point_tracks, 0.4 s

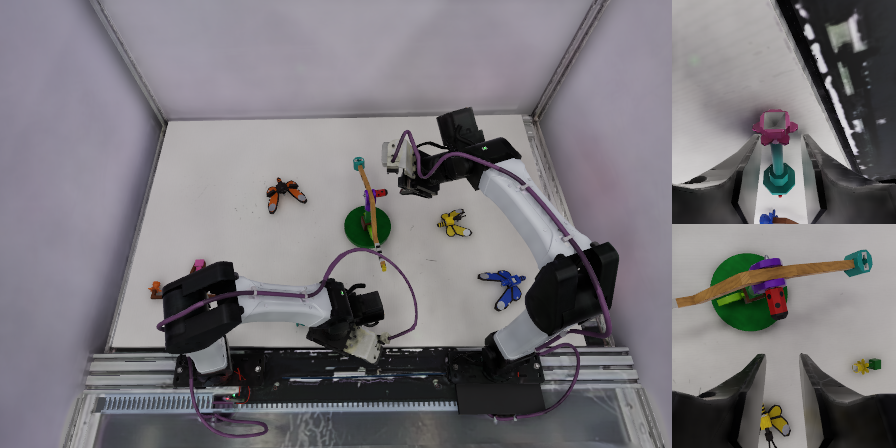R 149 -86 897, -67 12 73, 6 -97 21, 27. L -35 249 951, 0 47 88, -40 81 -43, 29. Camera 968, -3 -48 -88
0: (451.2, 173.4, 0.809)
1: (403.1, 195.0, 0.892)
2: (403.7, 174.6, 0.902)
10: (318.9, 316.9, 0.845)
11: (316.5, 340.5, 0.940)
12: (325.2, 321.2, 0.961)

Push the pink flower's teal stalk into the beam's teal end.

10: (319.1, 316.1, 0.847)
11: (317.1, 339.0, 0.943)
12: (325.2, 321.1, 0.963)
